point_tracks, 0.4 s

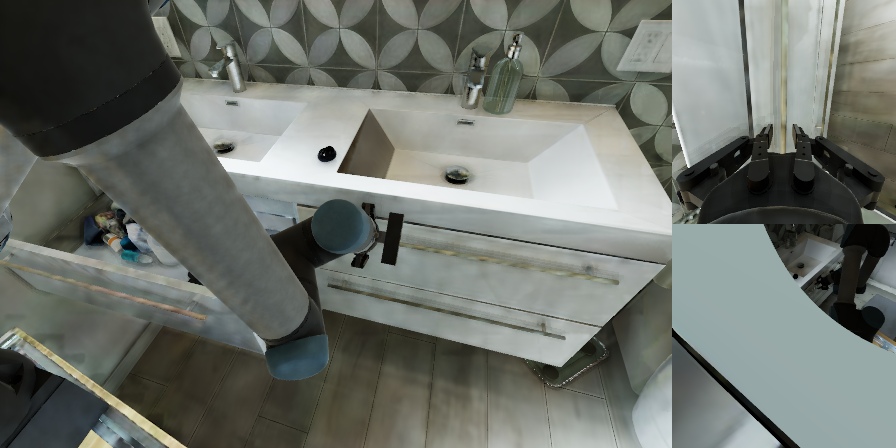R 73 30 736, 24 10 97, -18 98 -6, 32. Camera 445, -6 -71 -70
0: (359.4, 233.7, 0.620)
1: (370.6, 226.1, 0.737)
2: (366.5, 249.0, 0.734)

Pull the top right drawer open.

0: (359.4, 234.4, 0.624)
1: (369.9, 229.9, 0.741)
2: (366.9, 246.4, 0.738)
